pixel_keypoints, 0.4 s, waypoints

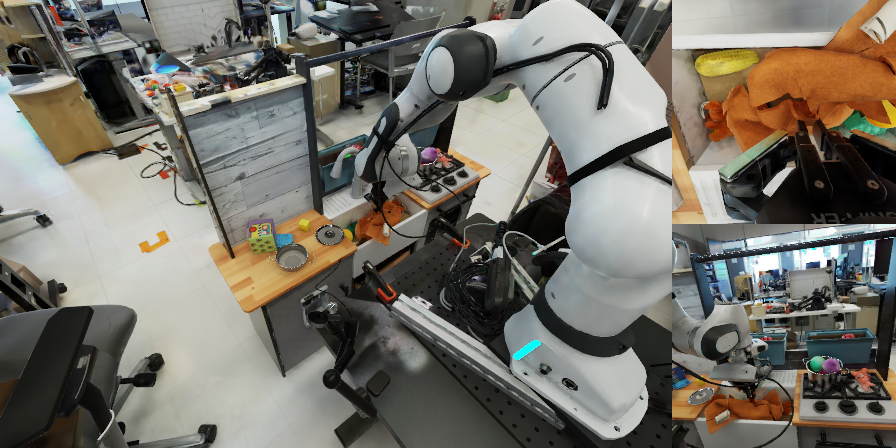R 152 -56 1155, -3 69 73, -82 40 -41, 16. Camera 781, -1 -72 -70

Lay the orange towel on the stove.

R554396413551439419546443424
